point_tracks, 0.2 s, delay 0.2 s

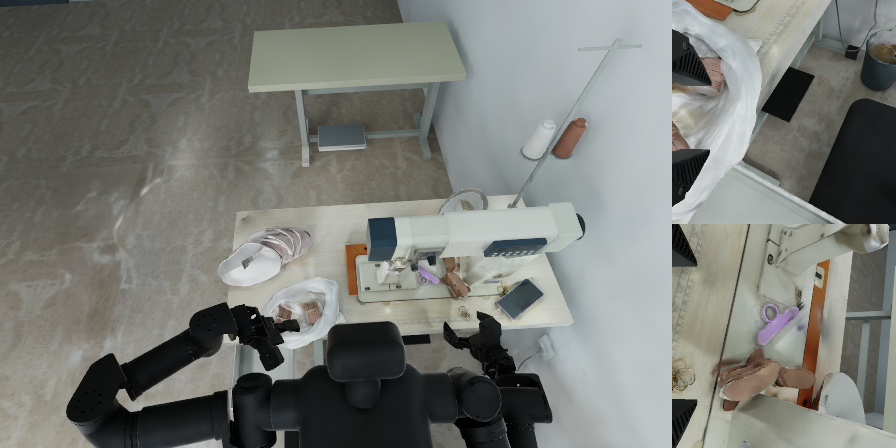R 398 301 1203, -22 -34 91, 96 -26 13, 108. L -149 345 1167, 39 27 88, -78 60 16, 58. Camera 1262, -3 -55 -84
0: (480.0, 339.9, 1.093)
1: (440.6, 322.6, 1.195)
2: (476.6, 311.0, 1.212)
10: (267.9, 333.0, 1.061)
11: (279.4, 340.4, 1.173)
12: (298.3, 326.6, 1.161)

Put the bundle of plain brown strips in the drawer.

10: (289.3, 304.1, 1.097)
11: (289.6, 320.1, 1.198)
12: (311.9, 310.0, 1.200)
